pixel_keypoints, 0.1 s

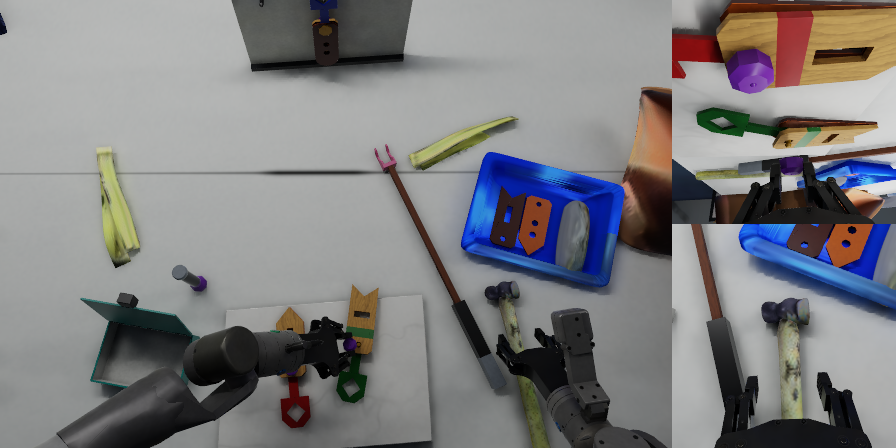R 310 192 779, -8 -37 92, 99 -15 2, 56. L 18 197 761, 60 14 79, -17 -94 30, 21. Camera 864, -2 -30 -95

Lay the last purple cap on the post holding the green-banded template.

R721746500660676500707666500 L472686513517670507520688516
